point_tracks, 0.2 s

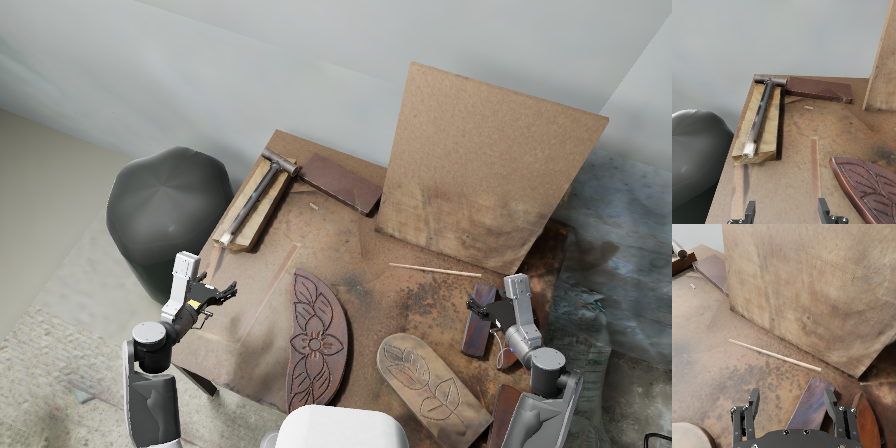R 356 170 1171, -18 -42 89, 98 -17 12, 70. L -280 136 1177, 27 -37 89, 94 31 -16, 70. Camera 1292, 2 -48 -88
0: (512.3, 327.0, 1.064)
1: (468.8, 299.8, 1.166)
2: (504.9, 292.8, 1.177)
10: (190.7, 307.8, 1.070)
11: (235.0, 287.5, 1.170)
12: (200.7, 275.0, 1.184)

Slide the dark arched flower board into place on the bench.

10: (193.4, 308.0, 1.071)
11: (238.1, 289.8, 1.171)
12: (204.3, 276.2, 1.186)
